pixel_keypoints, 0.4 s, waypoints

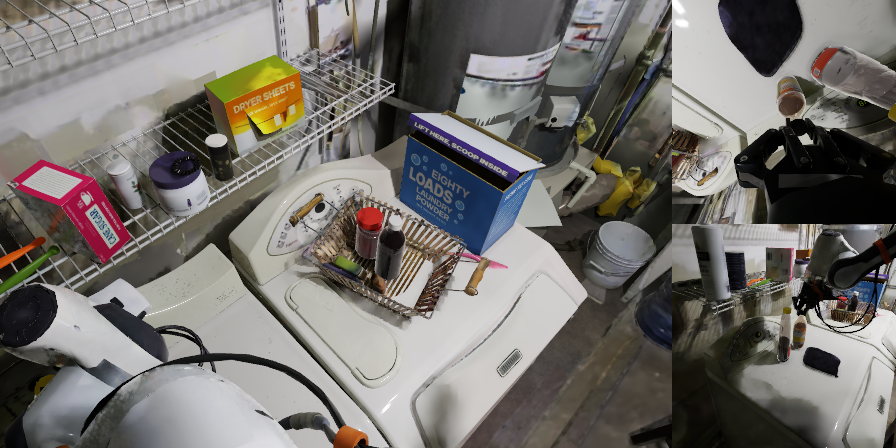R -359 231 760, -9 40 91, -99 8 -13, 30. Camera 908, 0 -66 -75

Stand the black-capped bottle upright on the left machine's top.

R267670489303683490290685495
